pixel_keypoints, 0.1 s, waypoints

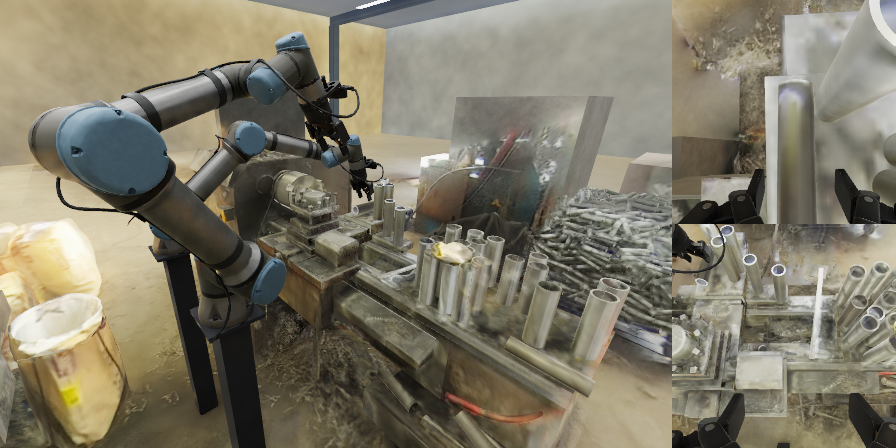R 0 -214 932, 37 69 63, 65 29 -70, 88. L 147 -131 1567, 27 80 54, 62 29 -73, 64. Camera 1496, 0 -93 -37

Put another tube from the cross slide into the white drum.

L523435507535469507523464506
